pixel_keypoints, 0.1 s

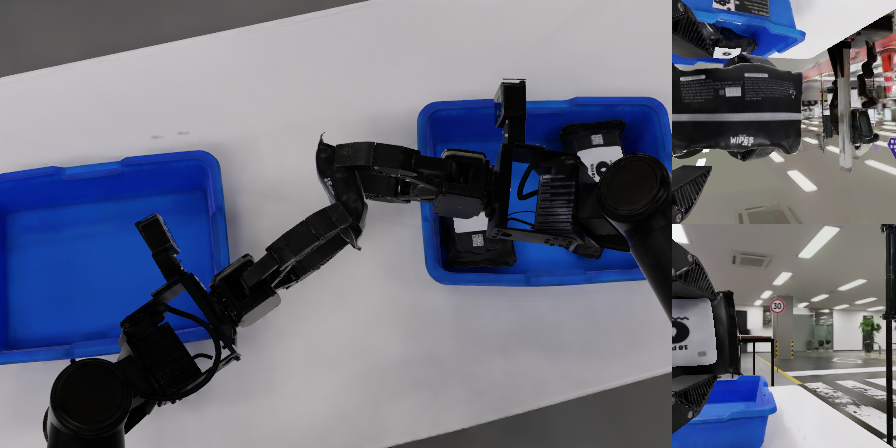R 2 -61 915, -99 -14 4, 0 28 96, 66. L 15 -5 896, 81 -57 14, 0 -24 -97, 91. Camera 1060, 0 -28 -96

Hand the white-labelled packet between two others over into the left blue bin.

R610439500502398504502435497 L428587503520470502517510506
